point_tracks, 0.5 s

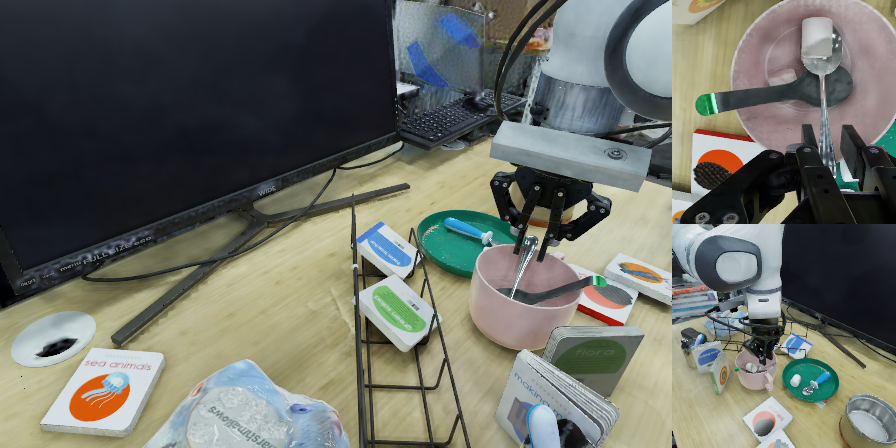R 250 30 573, -3 84 54, -85 -31 43, 25. Camera 432, 3 -84 -54
0: (559.3, 161.4, 0.508)
1: (549.5, 252.9, 0.563)
2: (513.5, 241.4, 0.583)

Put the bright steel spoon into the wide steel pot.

0: (548.1, 182.1, 0.526)
1: (540.1, 268.9, 0.581)
2: (505.4, 257.4, 0.601)
